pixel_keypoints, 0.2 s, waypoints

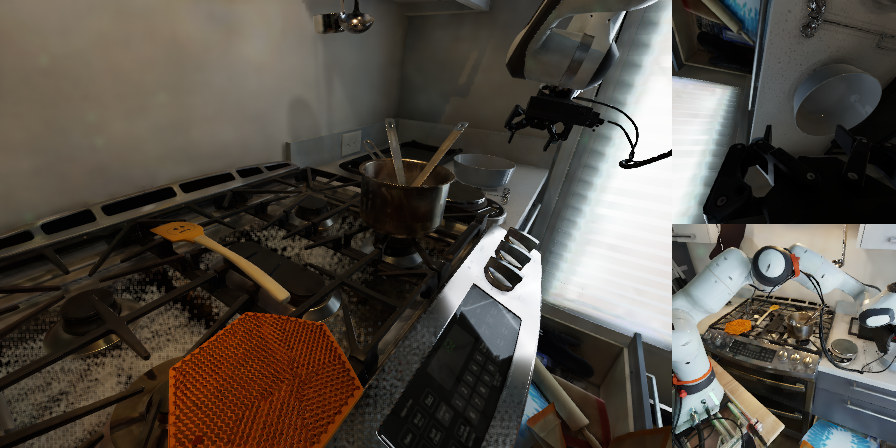R 531 -217 902, 3 61 79, -91 -31 27, 89. Camera 326, 4 -89 -45

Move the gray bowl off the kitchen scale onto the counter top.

done
